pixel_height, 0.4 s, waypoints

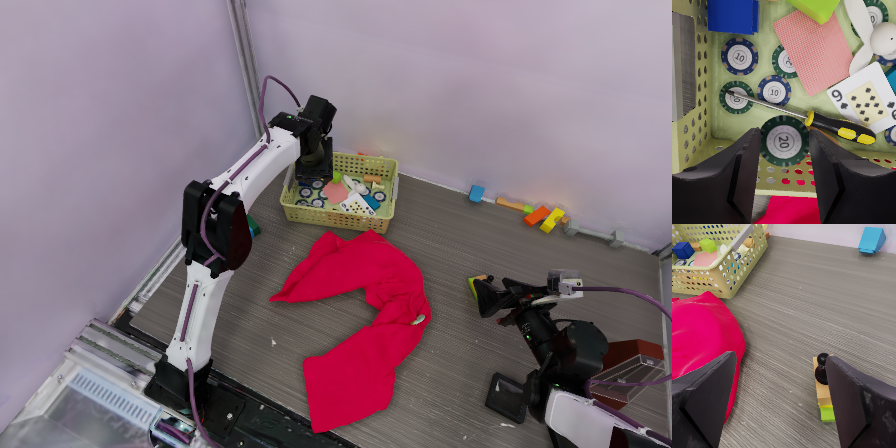R 321 666 327, -23 5 97, 95 25 21, 69. L -47 687 628, 7 86 51, 100 -7 -2, 38. Camera 803, 0 82 58, 100 0 0

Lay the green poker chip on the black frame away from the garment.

R489280157502503526501 L334177167489495468493
